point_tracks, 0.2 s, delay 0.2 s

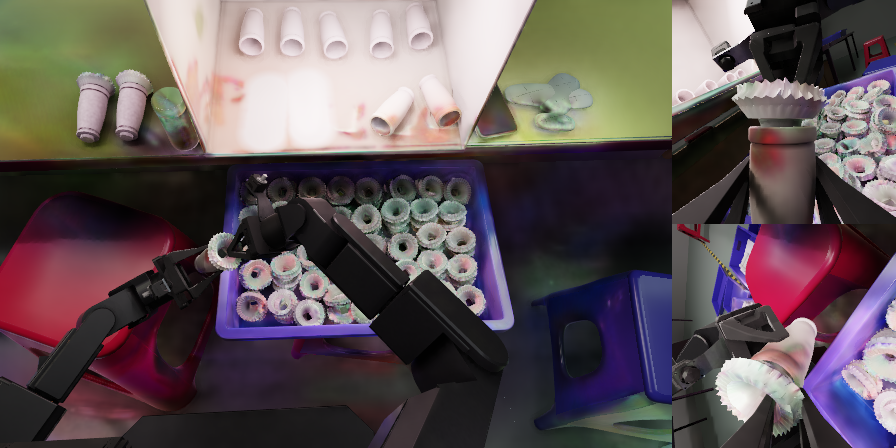R -177 47 842, -78 35 51, 53 -3 84, 17. L -223 63 867, 86 -48 14, 48 87 6, 46. Camera 750, 3 -42 -91
0: (285.8, 227.0, 0.780)
1: (229.0, 251.5, 0.826)
2: (244.0, 249.9, 0.857)
10: (154.3, 291.6, 0.850)
11: (223.4, 274.3, 0.869)
12: (205.4, 242.8, 0.865)

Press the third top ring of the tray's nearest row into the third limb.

0: (285.7, 225.4, 0.780)
1: (233.1, 250.8, 0.833)
2: (241.1, 249.5, 0.850)
10: (154.8, 291.2, 0.848)
11: (217.7, 263.4, 0.864)
12: (212.2, 253.6, 0.862)
